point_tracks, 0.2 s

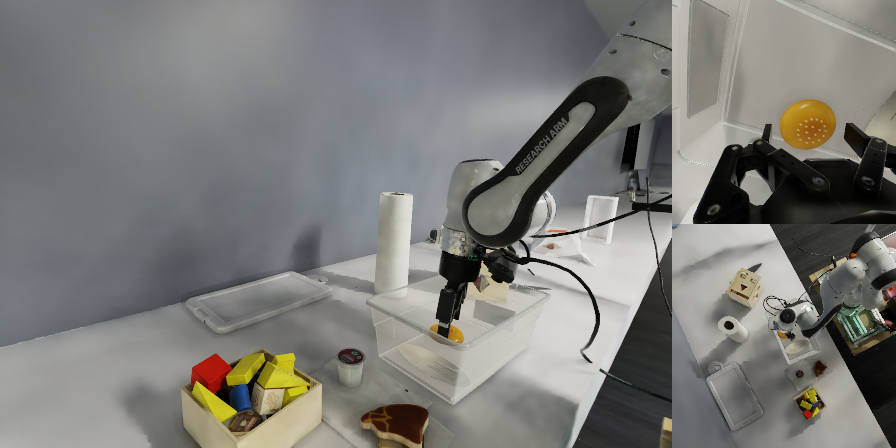R 235 217 685, -9 97 24, -54 15 -83, 87. Camera 359, 3 -98 -19
0: (458.0, 274.2, 0.657)
1: (453.9, 317.4, 0.730)
2: (440.9, 338.6, 0.641)

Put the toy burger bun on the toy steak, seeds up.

0: (456.9, 279.0, 0.660)
1: (452.6, 322.0, 0.732)
2: (439.6, 343.2, 0.642)
